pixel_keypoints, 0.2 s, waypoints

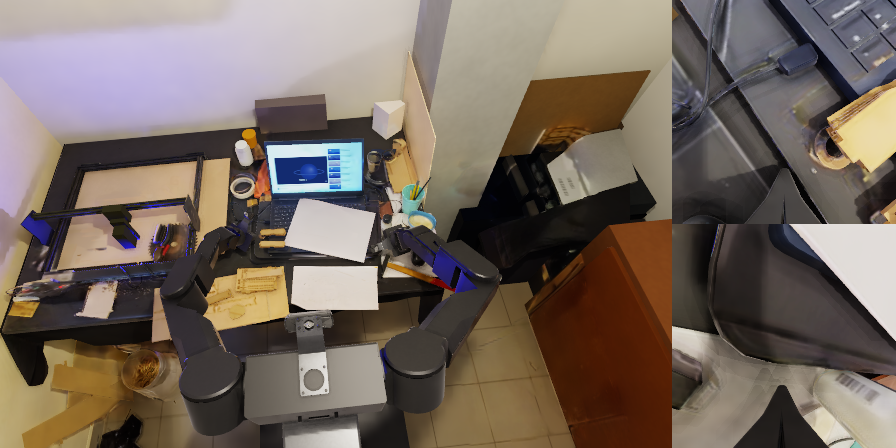R 194 68 1489, -24 12 96, -32 -95 4, 0. L -314 49 1525, 36 1 93, 82 47 -32, 0. Camera 1335, -3 -52 -85

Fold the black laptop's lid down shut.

R564524503552532502551525502 L398520499418521500414518500
